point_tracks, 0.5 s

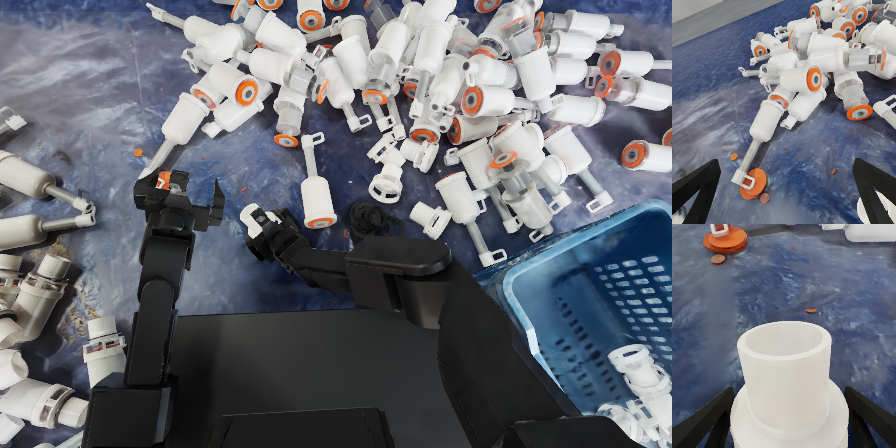R -180 2 919, -59 -40 70, 71 -68 21, 80. L -278 -83 702, -6 -79 61, 94 16 30, 99. Camera 955, 5 -26 -96
0: (286.7, 246.5, 0.834)
1: (246.9, 239.0, 0.908)
2: (277.5, 211.2, 0.929)
10: (174.0, 230.9, 0.628)
11: (220.0, 185.8, 0.720)
12: (152.3, 173.2, 0.684)

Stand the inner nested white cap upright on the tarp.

0: (292.2, 253.9, 0.844)
1: (253.4, 246.5, 0.920)
2: (282.7, 219.7, 0.941)
